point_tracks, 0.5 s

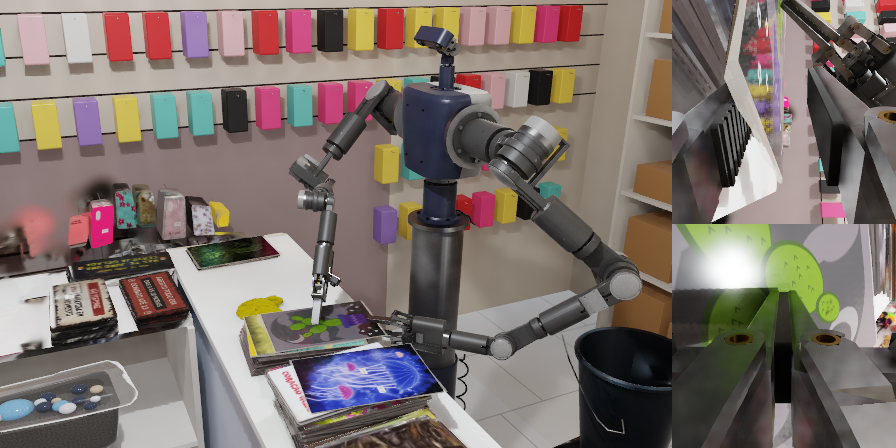R -54 251 1747, -12 93 -34, -13 -36 -92, 0. L 98 265 1733, -92 -11 38, -2 -94 -34, 26. Camera 922, 0 -94 -34
0: (321.3, 275.3, 1.788)
1: (316.4, 319.5, 1.756)
2: (315.2, 317.8, 1.737)
10: (417.0, 332.8, 1.687)
11: (373.1, 316.9, 1.725)
12: (373.2, 332.5, 1.741)

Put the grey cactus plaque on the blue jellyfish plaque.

0: (322.8, 275.1, 1.789)
1: (317.7, 319.2, 1.758)
2: (316.5, 317.5, 1.739)
10: (418.5, 332.5, 1.688)
11: (374.5, 316.9, 1.726)
12: (374.6, 332.5, 1.742)
